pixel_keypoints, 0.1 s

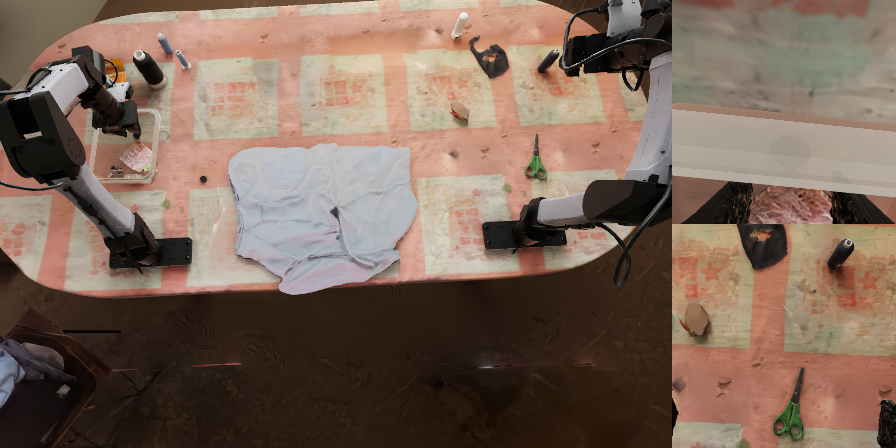R 494 -322 801, -1 -23 97, 100 -7 -1, 94. L -543 -246 1080, 1 28 96, 99 -11 2, 37. Camera 1010, -1 -25 -97

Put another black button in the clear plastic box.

R792239500 L256301426298339435271344435
